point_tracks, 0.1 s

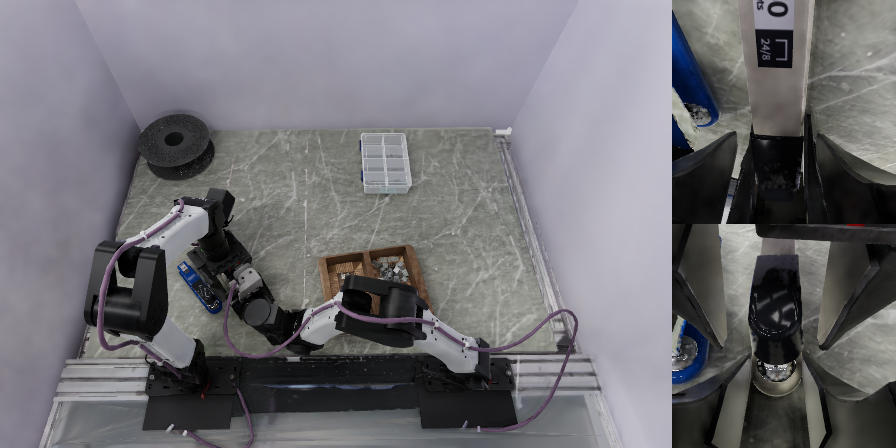R -234 160 1000, -64 -51 57, 75 -57 33, 38. L -250 134 987, -3 54 84, 76 -53 37, 60. Camera 962, 2 -52 -86
0: (267.5, 320.7, 0.932)
1: (230.9, 296.4, 0.991)
2: (250.4, 281.8, 1.010)
10: (222.6, 255.5, 0.887)
11: (246.6, 269.7, 1.002)
12: (218.4, 288.9, 0.972)

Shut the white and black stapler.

0: (270.6, 324.1, 0.924)
1: (229.2, 302.4, 0.978)
2: (257.2, 281.5, 1.006)
10: (221.4, 251.3, 0.871)
11: (245.5, 264.4, 0.988)
12: (217.1, 284.1, 0.959)
